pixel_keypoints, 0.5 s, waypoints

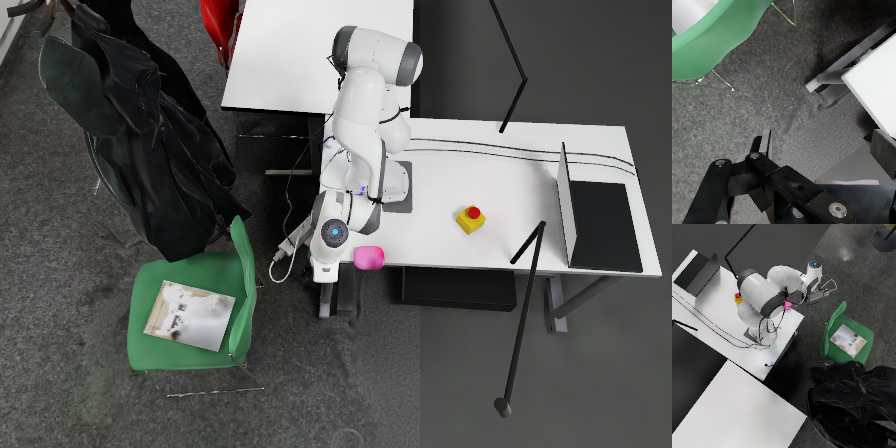R -63 129 1558, -17 33 93, 67 -65 36, 84. Camera 1611, 0 -46 -89

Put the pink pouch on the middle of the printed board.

R549523526532566517534524521
